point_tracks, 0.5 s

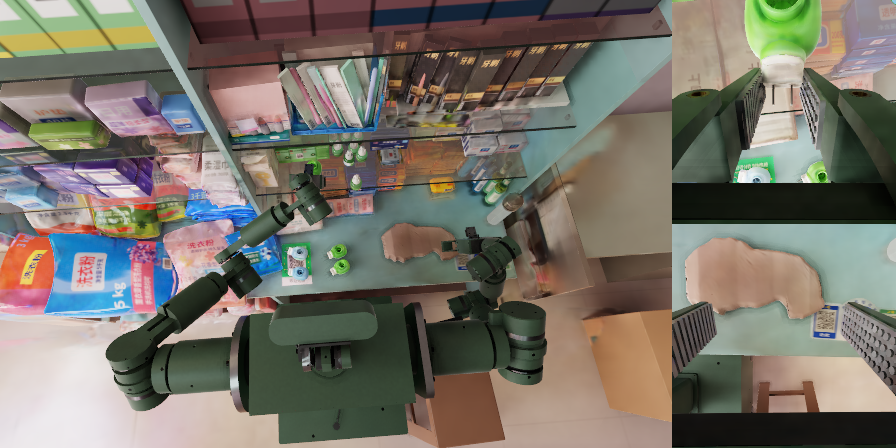R 405 65 1172, -2 3 100, 100 -10 2, 85. L -79 -145 1199, 3 -12 99, 100 3 -3, 26. Camera 1397, -2 -34 -94
0: (472.0, 244.7, 1.052)
1: (441.9, 245.1, 1.171)
2: (473.0, 242.1, 1.173)
10: (309.1, 181.6, 1.080)
11: (319.5, 181.7, 1.198)
12: (306.1, 181.4, 1.199)

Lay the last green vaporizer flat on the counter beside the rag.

10: (301.6, 204.2, 0.983)
11: (318.5, 204.9, 1.097)
12: (307.0, 200.5, 1.103)
